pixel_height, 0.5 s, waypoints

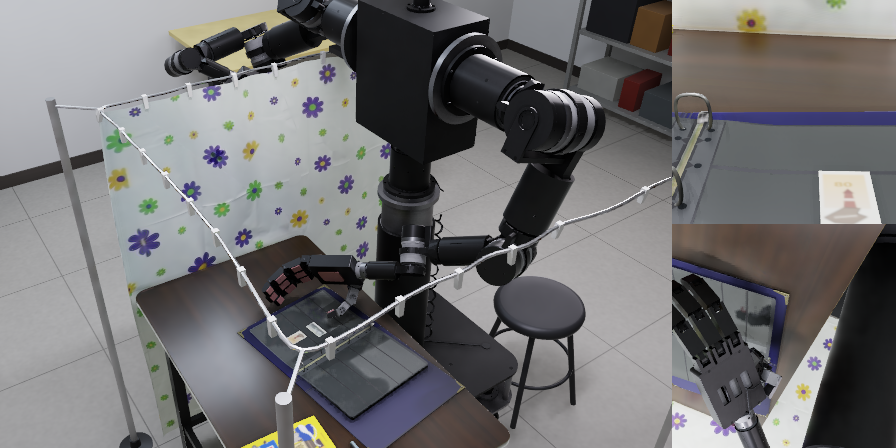R -249 1035 2069, 0 100 3, 97 1 -25, 117, tips -37 85 167, 69 210 227, 65 238 202, 64 257 169. L -55 1328 1501, -24 96 11, 95 21 23, 117, tips -31 -93 163, 57 -217 210, 48 -244 186, 44 -261 153. Camera 1386, 0 56 83, 100 0 0

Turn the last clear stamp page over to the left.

Rt500500500i499500500m501500500r499500500 L317318037500500500500t500500500i501500500m500500500r500500500
